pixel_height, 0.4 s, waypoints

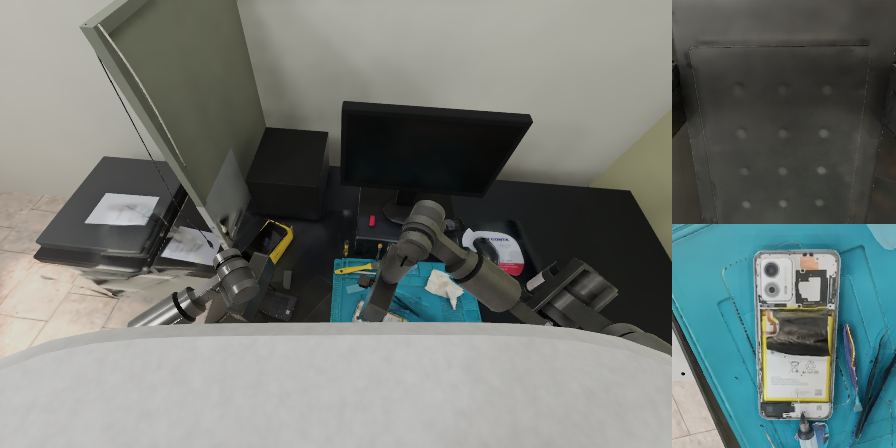R 90 758 266, -15 99 3, 41 3 91, 94. L -215 865 302, 5 100 7, 29 -8 95, 72. Base. Camera 910, 0 83 56, 100 0 0

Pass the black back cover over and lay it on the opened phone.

R364301156477508525500 L277300076541521474494
